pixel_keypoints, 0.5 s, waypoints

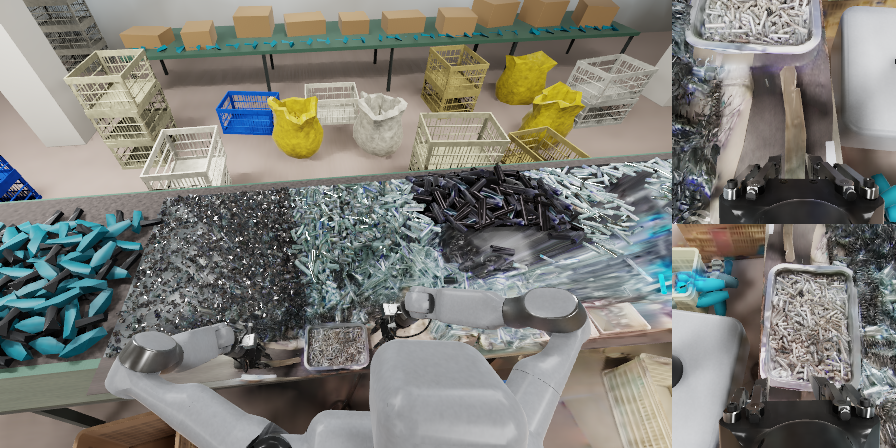R 136 429 1137, -42 65 64, -14 -74 66, 45. L -257 546 1217, 43 58 69, 7 74 -67, 26. Camera 1264, -1 -67 -74

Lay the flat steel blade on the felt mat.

R554653500539689497535659503 L416694504436711511436703497
